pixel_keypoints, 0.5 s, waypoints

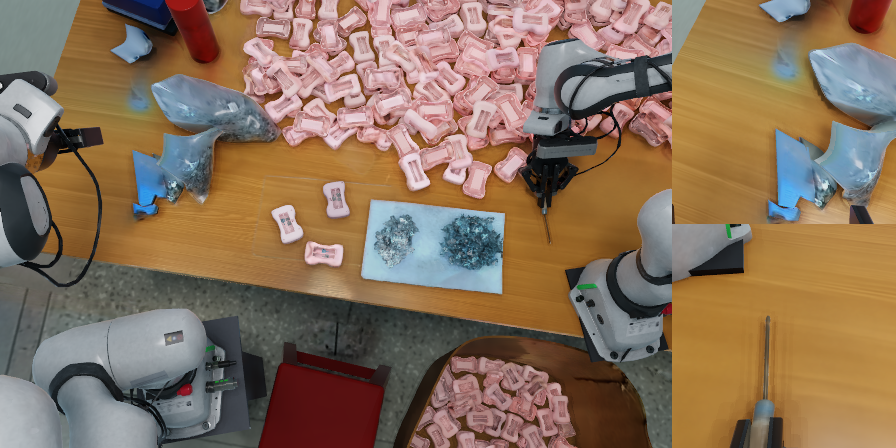R 481 -52 1231, 6 91 40, -100 8 -3, 13. L -439 -134 863, -9 -20 98, 99 -15 6, 90. Camera 1179, 0 -28 -96

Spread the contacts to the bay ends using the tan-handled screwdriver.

R713393499712467499704468499
